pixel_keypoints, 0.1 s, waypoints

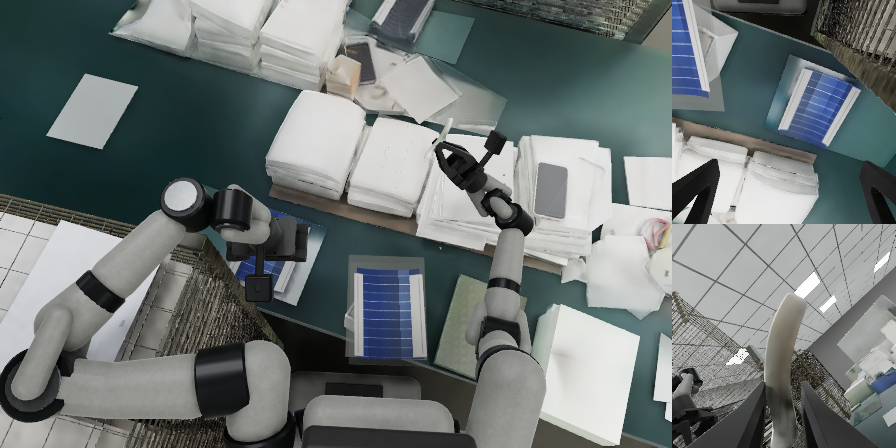R 219 -166 1018, -71 -55 -43, -15 -49 86, 21. L -113 54 870, 5 38 92, -100 -1 6, 89. Camera 1212, 0 -39 -92

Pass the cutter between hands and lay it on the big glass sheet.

R635433502606383506602378488
